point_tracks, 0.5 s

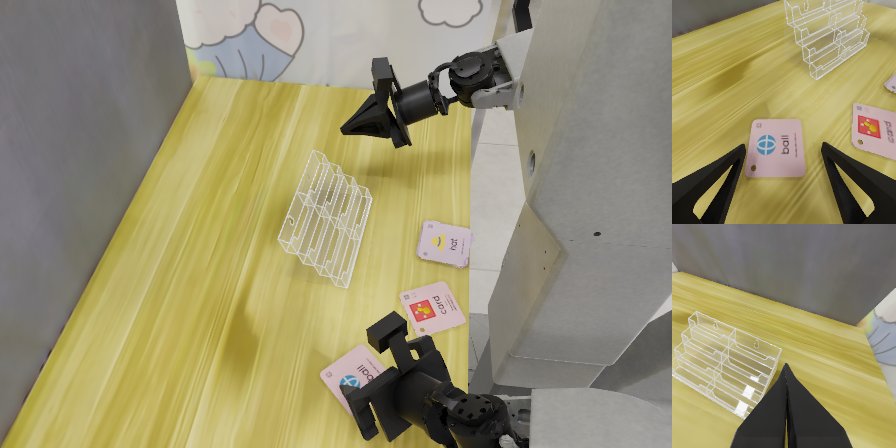R 20 -155 919, -92 31 25, -15 -85 50, 0. L 49 196 749, -48 -8 88, 80 -45 39, 89. Camera 740, 0 -64 -77
0: (418.5, 102.1, 0.889)
1: (349.3, 133.8, 0.914)
2: (347.3, 124.4, 0.924)
10: (429.2, 404.7, 0.644)
11: (404.0, 349.6, 0.770)
12: (340.2, 395.1, 0.728)

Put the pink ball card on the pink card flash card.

0: (418.6, 102.2, 0.889)
1: (349.3, 133.9, 0.914)
2: (347.3, 124.5, 0.924)
10: (425.2, 410.3, 0.644)
11: (400.5, 354.3, 0.771)
12: (336.3, 401.0, 0.727)
